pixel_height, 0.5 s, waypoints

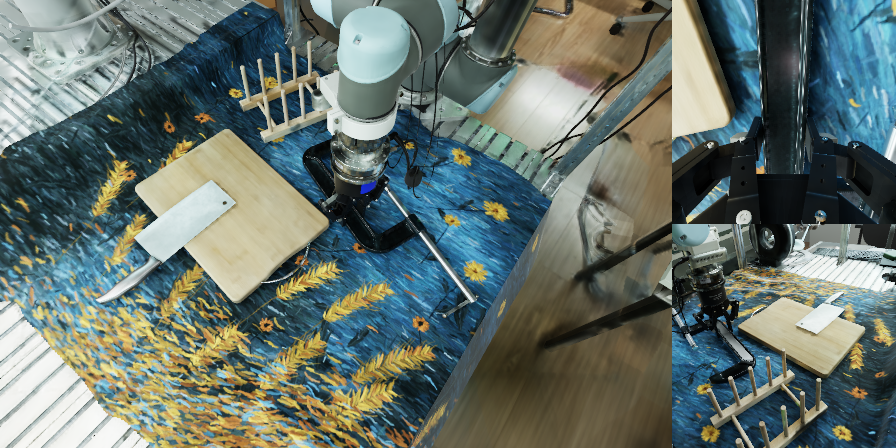R 53 638 379, 0 100 -1, 85 0 52, 40. Camera 655, 3 87 49, 100 -3 0

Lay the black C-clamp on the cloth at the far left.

R354202071500498500460
